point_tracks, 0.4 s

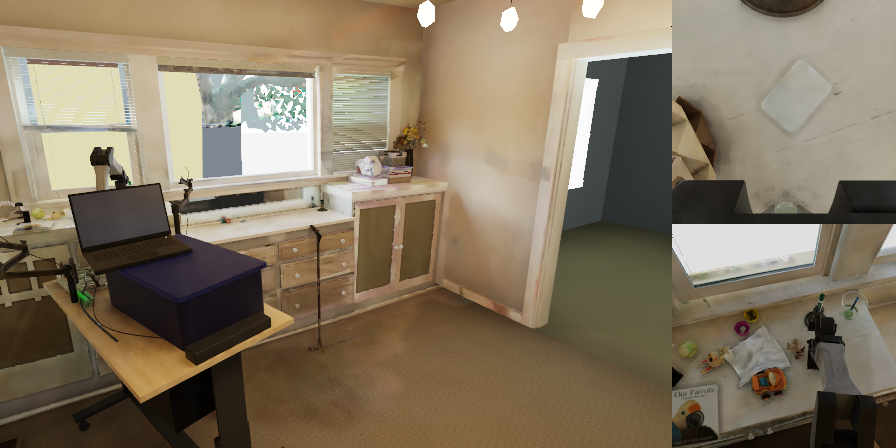R -1284 -63 2447, -6 87 49, 98 -5 20, 17. Camera 617, 0 -96 -27
0: (120.3, 195.7, 2.389)
1: (121.2, 213.7, 2.444)
2: (127.7, 213.5, 2.451)

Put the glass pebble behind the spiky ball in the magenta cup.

0: (115.0, 181.5, 2.369)
1: (116.4, 200.0, 2.425)
2: (121.7, 199.7, 2.432)
